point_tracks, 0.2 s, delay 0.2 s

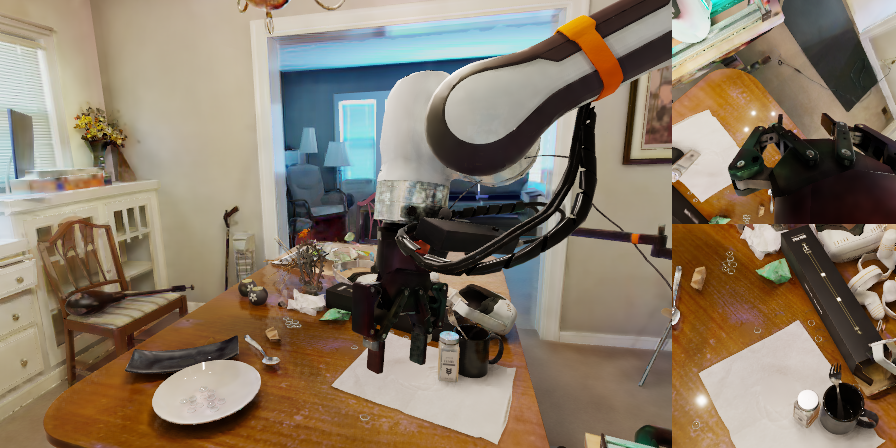R 76 169 480, -8 100 -1, -81 -7 -59, 68. Camera 535, -1 -98 -20
0: (405.3, 264.3, 0.482)
1: (422.2, 357.5, 0.506)
2: (370.7, 367.2, 0.454)

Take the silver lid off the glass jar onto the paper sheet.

0: (421.2, 256.9, 0.533)
1: (438.7, 341.9, 0.555)
2: (384.0, 344.7, 0.523)
